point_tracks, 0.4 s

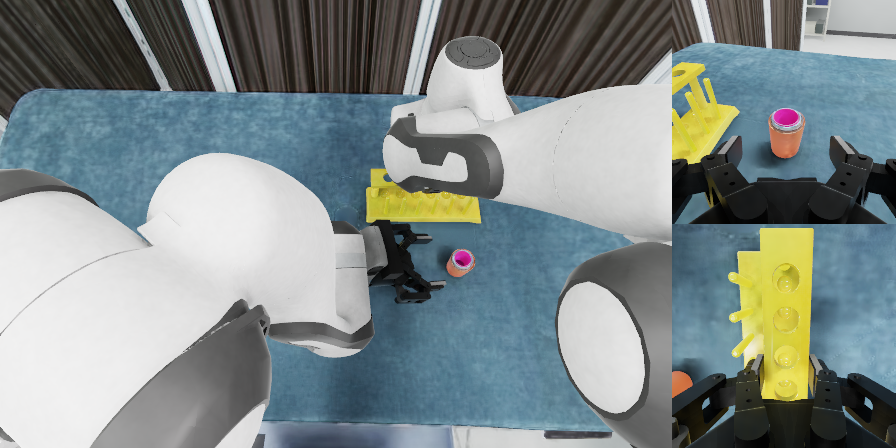R 178 -91 868, 2 39 92, 1 -92 39, 37. L 176 69 814, 88 1 47, 20 90 -39, 78. Camera 859, -1 -39 -92
0: (440.2, 142.5, 0.757)
1: (428.9, 189.9, 0.857)
2: (426.9, 164.1, 0.878)
10: (377.4, 263.9, 0.758)
11: (440.5, 287.4, 0.795)
12: (425.2, 237.3, 0.834)

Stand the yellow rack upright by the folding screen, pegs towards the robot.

0: (440.3, 141.9, 0.756)
1: (428.3, 181.1, 0.863)
2: (427.6, 171.8, 0.871)
10: (390.3, 267.1, 0.791)
11: (450.1, 289.9, 0.829)
12: (435.2, 241.4, 0.867)
